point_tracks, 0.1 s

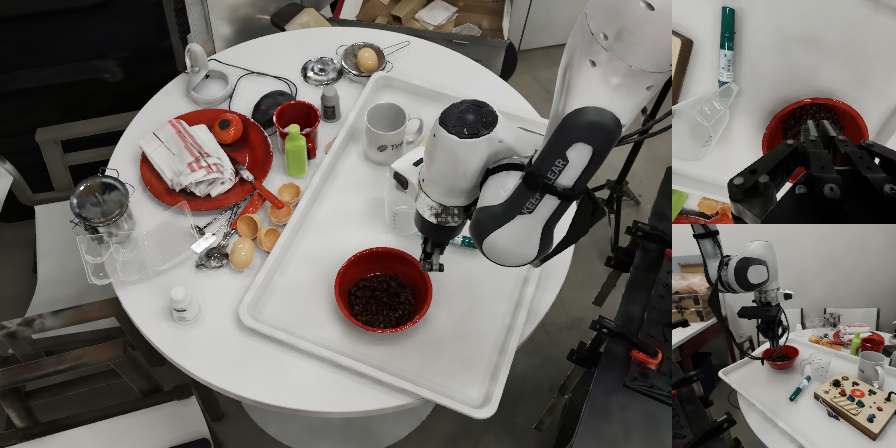R 145 61 1198, -4 56 83, -6 82 -56, 6. Camera 1148, -1 -57 -82
0: (438.4, 219.5, 1.098)
1: (426.7, 255.2, 1.205)
2: (426.9, 269.1, 1.190)

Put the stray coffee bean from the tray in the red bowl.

0: (412.4, 230.2, 1.111)
1: (405.2, 267.1, 1.215)
2: (403.8, 277.6, 1.204)
